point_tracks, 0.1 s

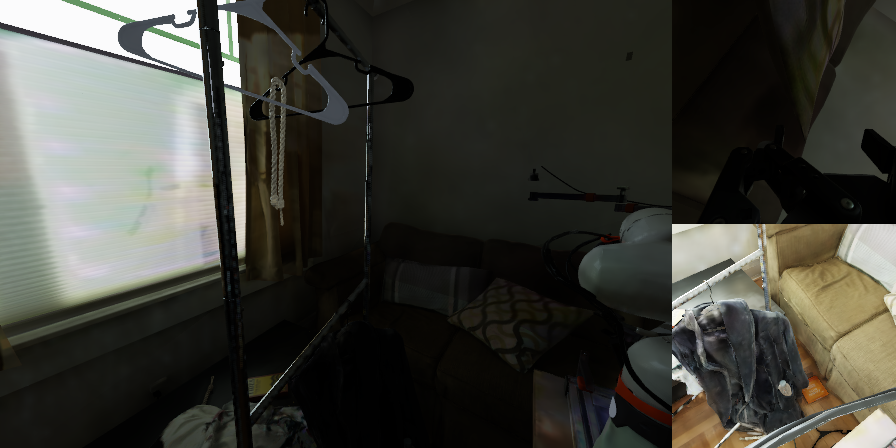R 1028 380 1049, 2 -13 99, -45 -89 -10, 76. Camera 824, 0 -98 -19
0: (633.0, 338.2, 0.930)
1: (604.2, 331.8, 1.054)
2: (595.5, 310.9, 1.044)

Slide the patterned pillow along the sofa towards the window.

0: (631.3, 340.0, 0.936)
1: (602.4, 332.1, 1.061)
2: (594.5, 311.8, 1.048)
